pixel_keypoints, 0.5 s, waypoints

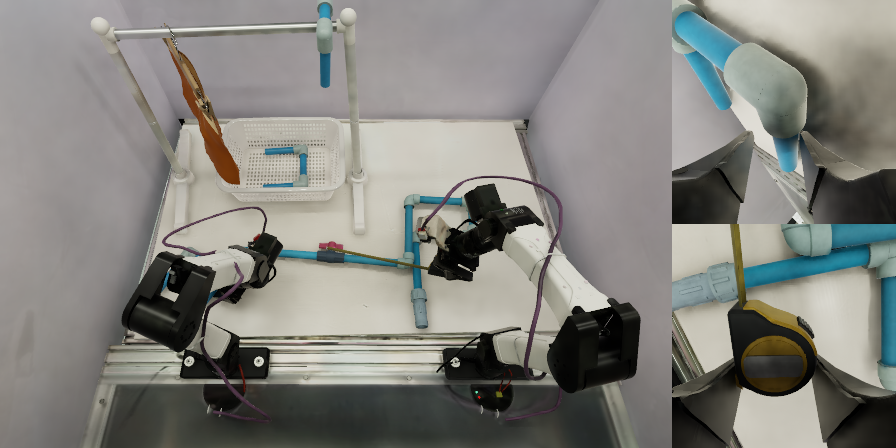R 268 99 924, -43 37 82, 22 -84 49, 54. L -315 163 989, -65 12 75, 61 67 43, 37. Camera 967, 0 -49 -87

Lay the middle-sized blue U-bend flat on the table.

R649538500610576507613547493 L399579446389593456367573450
